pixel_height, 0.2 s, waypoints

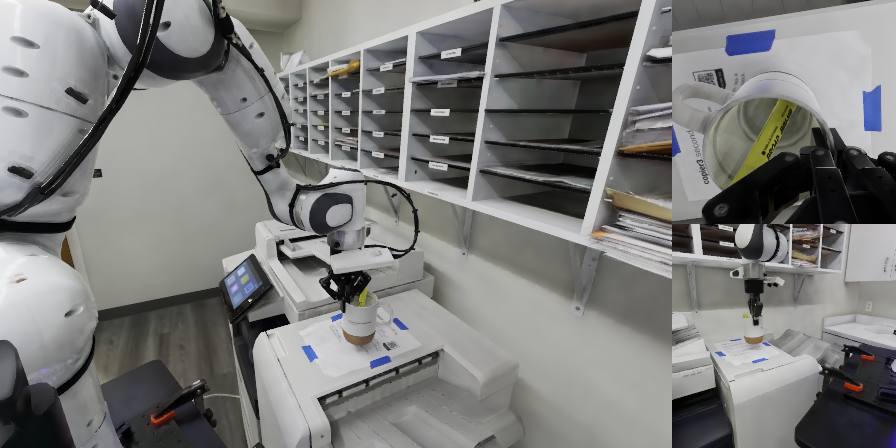R 21 462 715, 0 100 -1, -95 -1 -30, 8. Camera 592, 0 32 95, 100 0 0

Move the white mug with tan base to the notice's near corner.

R338306137502539500492
